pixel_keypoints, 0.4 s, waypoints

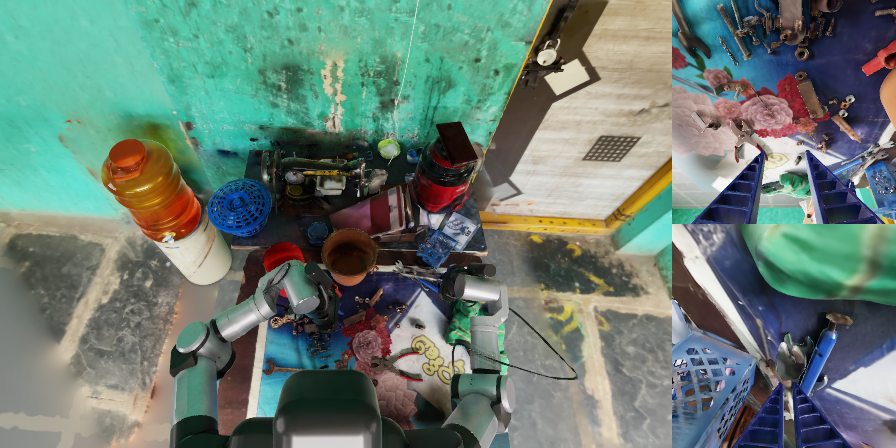R 346 191 1342, -7 8 99, -40 91 -10, 10. L 13 282 1176, 33 49 81, 6 -86 50, 40. Camera 1310, -1 -50 -87

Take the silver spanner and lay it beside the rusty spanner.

R615594474603584476601592477 L490623500505626502504660498
